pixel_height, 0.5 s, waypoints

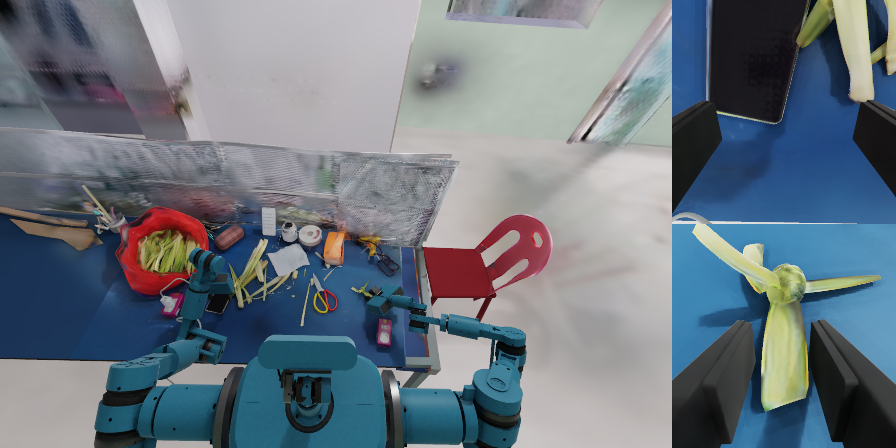R 185 1215 633, -50 71 50, 71 0 71, 28. L -444 1147 580, 0 100 0, 100 0 2, 72. Camera 1235, 2 76 65, 100 -3 0

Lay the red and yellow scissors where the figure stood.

R369294032500501500506 L220298087
